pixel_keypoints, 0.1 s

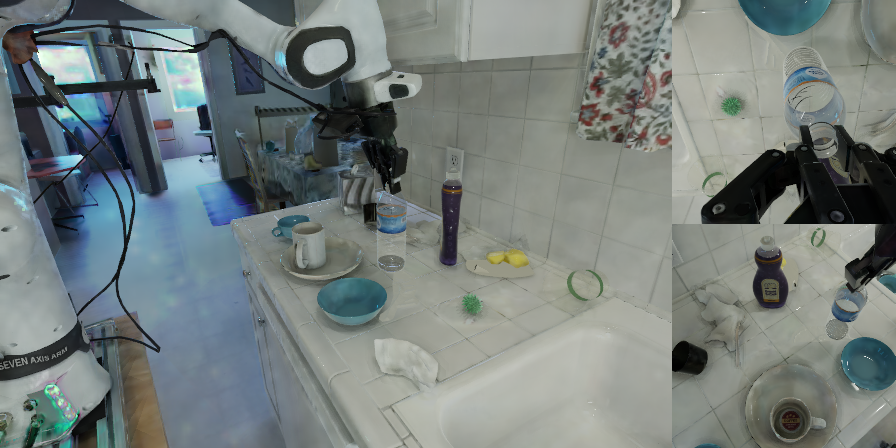R 111 -77 754, 27 84 47, -40 -35 85, 25. Camera 482, -7 -92 -38

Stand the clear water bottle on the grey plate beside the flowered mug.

R526355539543440548538436520
